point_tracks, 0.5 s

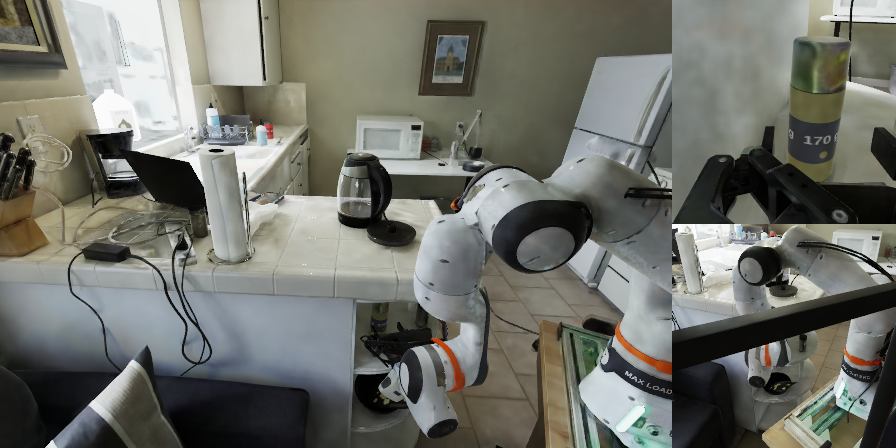R 150 311 979, -19 -30 93, 98 -8 17, 77. Camera 1045, 1 -91 -42
0: (400.6, 354.3, 0.867)
1: (370.0, 329.5, 0.971)
2: (400.9, 325.2, 0.988)

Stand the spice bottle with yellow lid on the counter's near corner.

0: (391.9, 342.2, 0.933)
1: (364.2, 319.9, 1.037)
2: (393.5, 316.3, 1.054)
